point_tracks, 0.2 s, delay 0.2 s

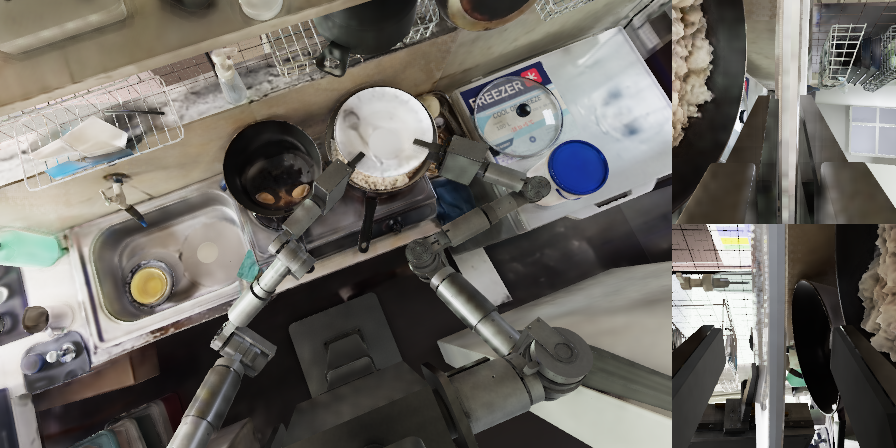R 209 -197 922, -90 -37 22, 13 26 96, 38. L 60 -168 912, 64 -71 30, 10 -31 -95, 4. Camera 1353, 0 -20 -98
0: (463.4, 162.7, 0.896)
1: (418.7, 141.7, 0.894)
2: (416.6, 152.1, 0.950)
10: (329.1, 190.1, 0.877)
11: (360.2, 155.5, 0.901)
12: (358.7, 160.1, 0.924)

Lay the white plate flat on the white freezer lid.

0: (463.4, 162.7, 0.896)
1: (418.0, 145.2, 0.912)
2: (417.3, 148.8, 0.931)
10: (327.9, 190.0, 0.879)
11: (358.8, 155.9, 0.905)
12: (357.6, 159.7, 0.924)
